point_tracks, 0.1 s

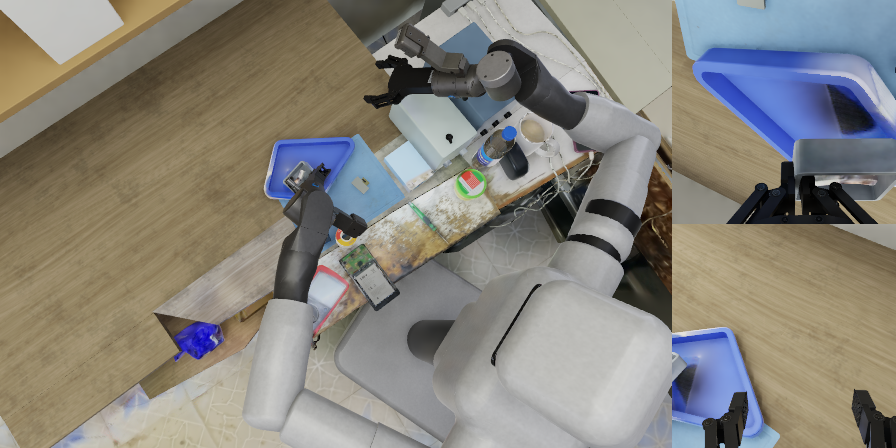R 81 -290 1021, -78 -15 60, 32 -93 18, 72. L -48 -113 1140, 0 -37 93, -67 69 28, 4. Camera 1173, 1 -19 -98
0: (428.3, 80.6, 0.948)
1: (368.6, 101.9, 1.012)
2: (382.3, 62.0, 1.029)
10: (312.5, 190.7, 1.029)
11: (311.4, 178.0, 1.143)
12: (318.2, 170.4, 1.137)

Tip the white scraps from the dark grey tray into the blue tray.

0: (428.3, 80.6, 0.948)
1: (368.6, 102.0, 1.012)
2: (382.4, 62.0, 1.029)
10: (313.1, 180.9, 1.031)
11: (317.4, 166.8, 1.144)
12: (322.3, 160.0, 1.136)
